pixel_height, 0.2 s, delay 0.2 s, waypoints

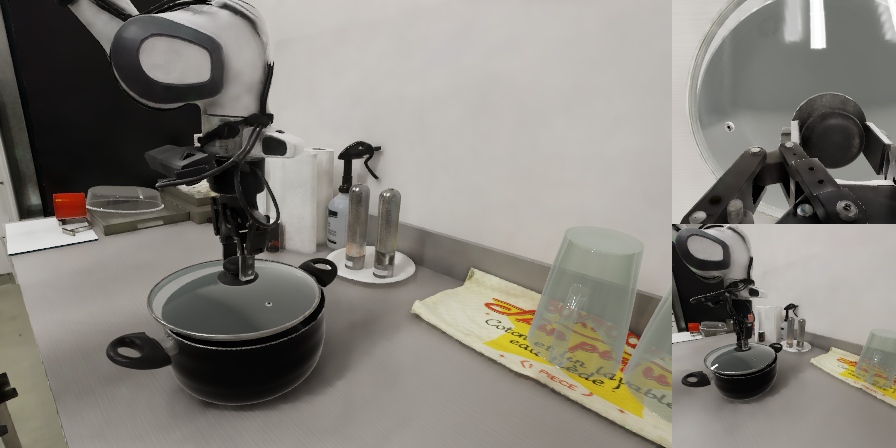R -135 226 483, -4 100 -3, -66 -1 75, 46. Camera 387, 1 31 95, 100 -4 0

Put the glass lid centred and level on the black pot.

R245275145503500496459
